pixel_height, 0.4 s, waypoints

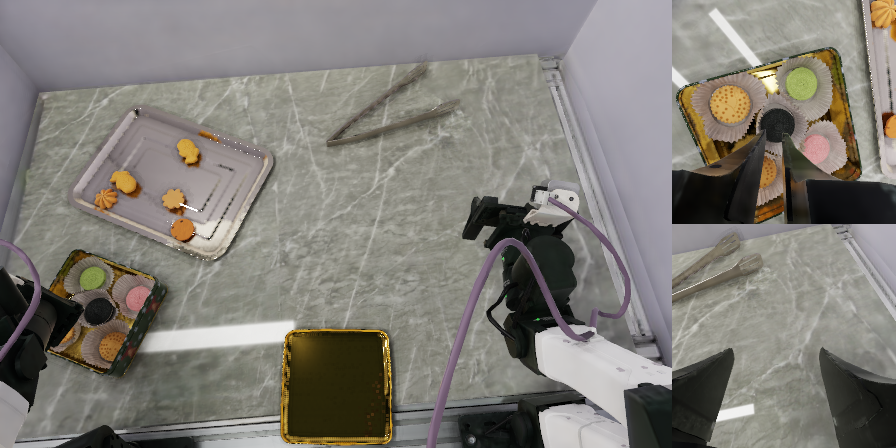R 264 672 317, 9 18 98, 99 8 -11, 83. L -445 702 158, -42 74 52, 60 -21 78, 19. Camera 790, -2 92 39, 100 2 0

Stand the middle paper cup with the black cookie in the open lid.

R504206118500500500500 L083320034473499491499
